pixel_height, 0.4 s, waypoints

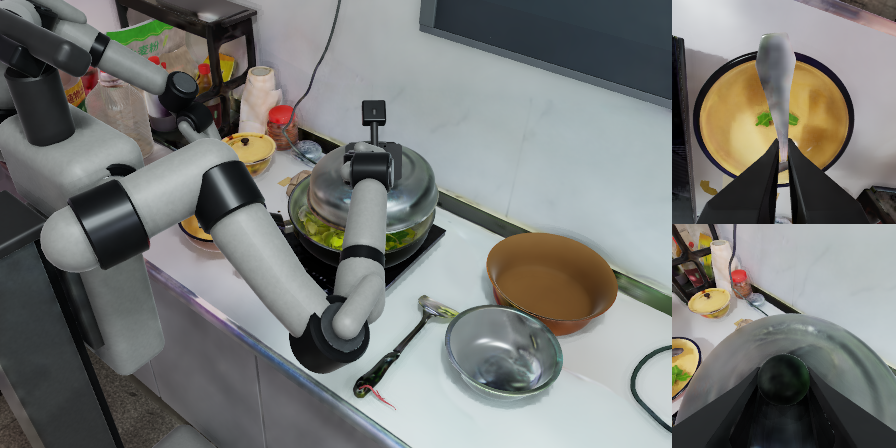R 71 671 1009, -2 47 88, 100 0 3, 41. L -260 820 1066, -6 100 0, -90 -5 42, 8. Camera 949, 1 64 77, 100 -1 0

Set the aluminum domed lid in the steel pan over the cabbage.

R356158270500498501459 L213212103500501503492
